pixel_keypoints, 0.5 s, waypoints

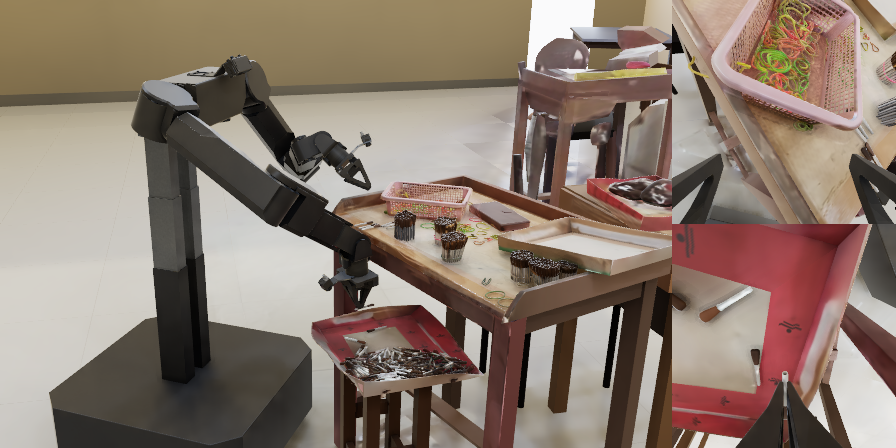R 60 202 1940, 8 92 38, -51 -29 81, 2. L 85 -109 2138, 72 69 -6, -5 -3 -100, 99. Camera 695, 0 -94 -34

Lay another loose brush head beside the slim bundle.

R509432489515501492511498489 L500397500530439498531444502
